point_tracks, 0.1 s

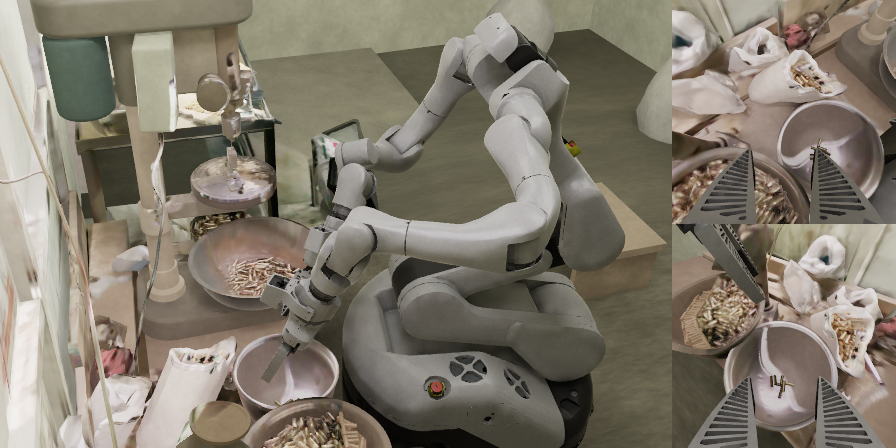R -75 213 1815, -37 93 -5, -84 -31 44, 83. L -124 283 1643, -40 67 62, 33 -53 78, 78. Camera 1433, 0 -83 -56
0: (322.5, 268.6, 1.821)
1: (322.0, 326.2, 1.793)
2: (284.5, 309.7, 1.838)
10: (297.7, 327.4, 1.569)
11: (284.9, 346.3, 1.682)
12: (266.3, 378.2, 1.605)

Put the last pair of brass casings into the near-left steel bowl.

0: (325.4, 257.3, 1.822)
1: (327.3, 315.3, 1.795)
2: (287.5, 298.8, 1.843)
10: (297.6, 327.3, 1.569)
11: (285.2, 346.0, 1.683)
12: (266.2, 378.5, 1.604)
